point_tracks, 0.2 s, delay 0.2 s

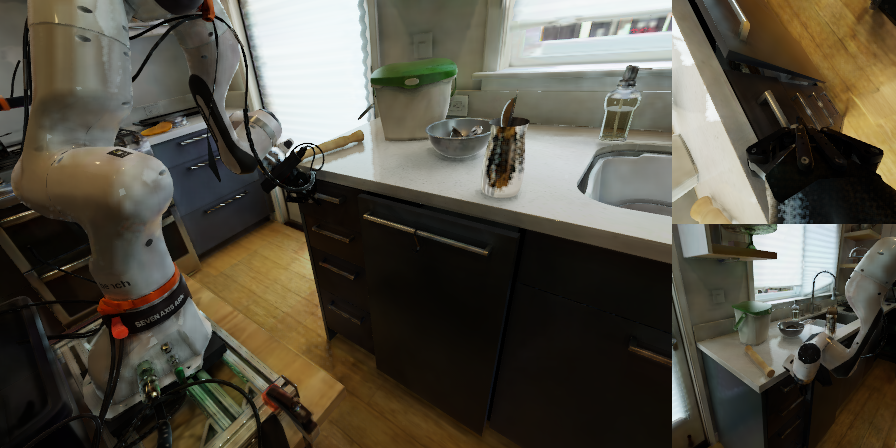R -58 -69 1040, 69 62 38, -72 66 21, 0. Camera 368, -13 -85 -50
0: (289.4, 176.3, 0.994)
1: (319.9, 200.0, 1.038)
2: (315.3, 204.3, 1.042)

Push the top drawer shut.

0: (296.1, 172.8, 1.019)
1: (325.7, 195.5, 1.065)
2: (321.3, 199.8, 1.069)
